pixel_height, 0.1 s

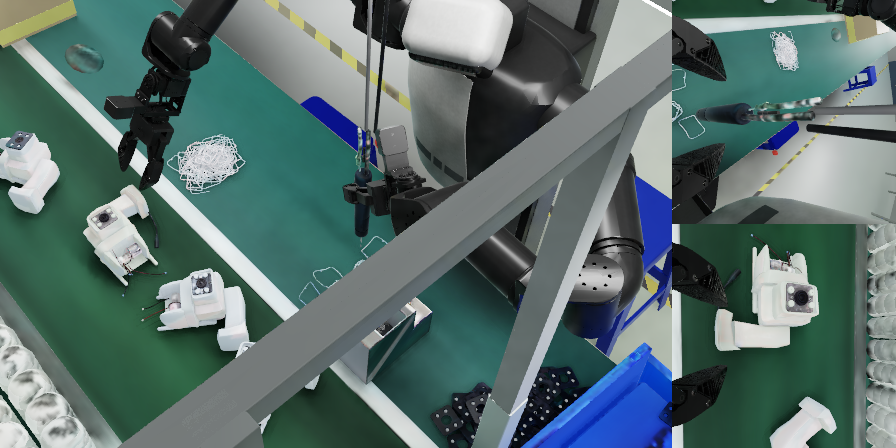R -457 1441 1211, -41 85 -34, -65 -2 76, 69. L 68 1243 1037, -23 63 74, 96 2 29, 73. Camera 1545, 0 80 60, 100 0 0

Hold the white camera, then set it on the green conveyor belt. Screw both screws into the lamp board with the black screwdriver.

R133171130497500501503 L371182302500500500501
